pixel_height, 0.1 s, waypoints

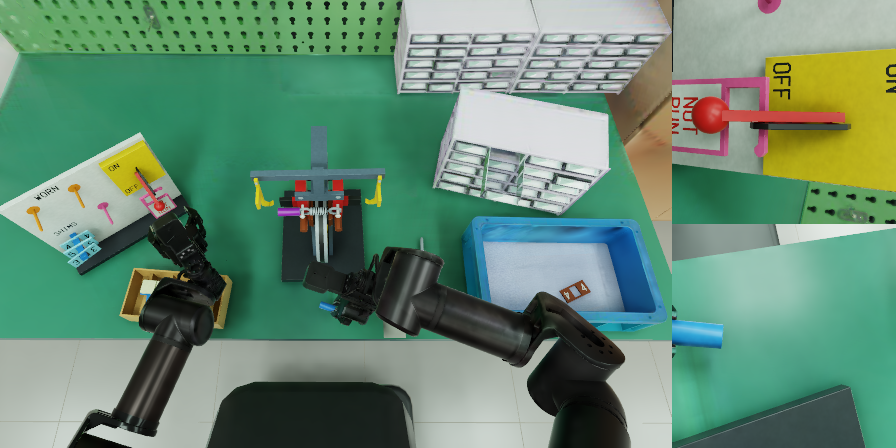R 8 933 234, -35 93 6, 24 3 97, 14. L -380 885 428, -56 30 77, 81 0 59, 77. Camera 990, 0 90 43, 100 0 0

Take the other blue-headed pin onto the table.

R338315018495502501486 L171220106500500500501
